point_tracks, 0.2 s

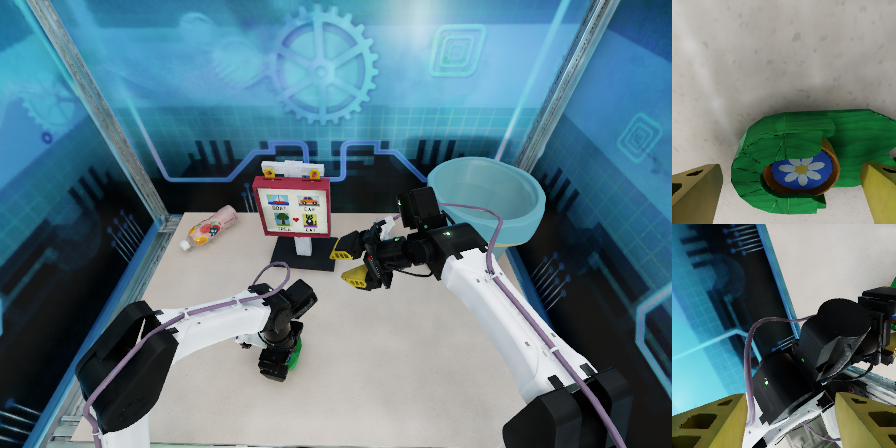R 9 81 623, -86 24 45, 43 81 39, 46. L -121 321 779, 2 70 71, 23 -70 68, 75. Camera 807, -1 -69 -72
0: (399.3, 253.5, 0.569)
1: (333.3, 252.5, 0.610)
2: (347.8, 278.4, 0.636)
10: (278.8, 333.9, 0.693)
11: (292.6, 337.9, 0.811)
12: (279.4, 376.4, 0.747)

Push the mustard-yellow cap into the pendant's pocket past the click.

0: (399.3, 253.5, 0.569)
1: (333.2, 252.4, 0.610)
2: (347.8, 278.5, 0.636)
10: (279.1, 334.7, 0.696)
11: (291.8, 338.5, 0.814)
12: (279.6, 377.1, 0.749)
